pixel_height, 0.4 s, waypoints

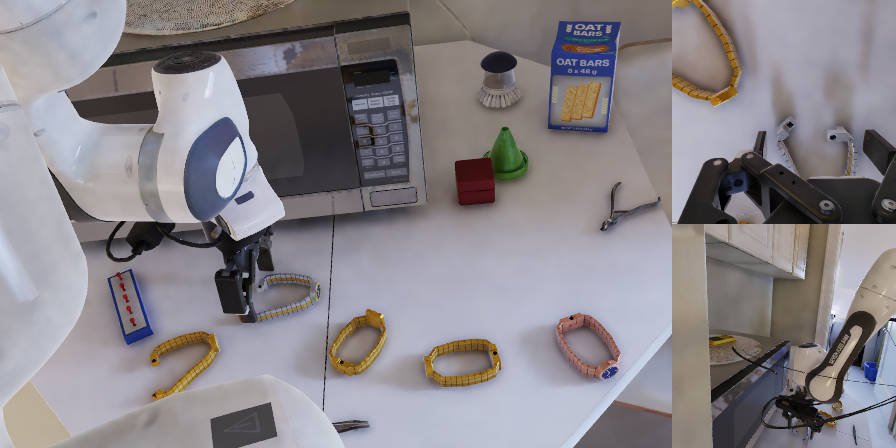R -206 675 638, -1 100 -1, 17 1 99, 88. Camera 691, -10 66 74, 99 15 0

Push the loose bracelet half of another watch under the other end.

R262294015502497499500
